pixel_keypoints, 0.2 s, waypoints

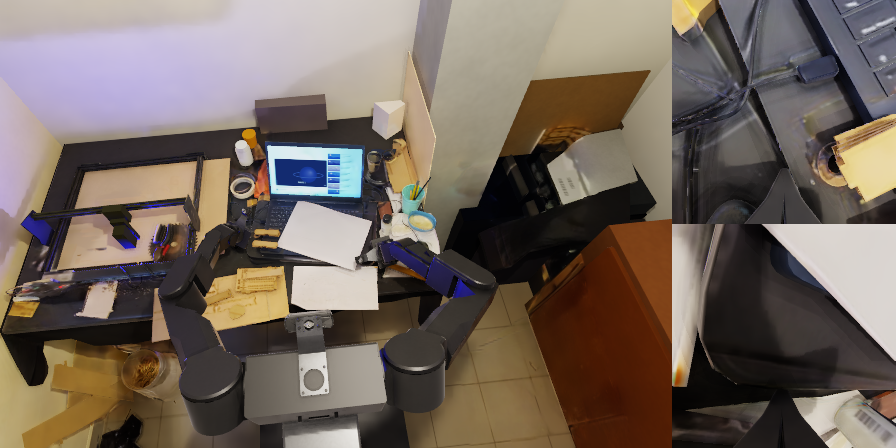R 155 104 1475, -12 9 99, -29 -96 6, 0. L -332 39 1526, 24 1 97, 87 43 -22, 0. Camera 1335, -3 -52 -85

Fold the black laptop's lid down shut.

R543546494535551493534544493 L404516499423517498418514498
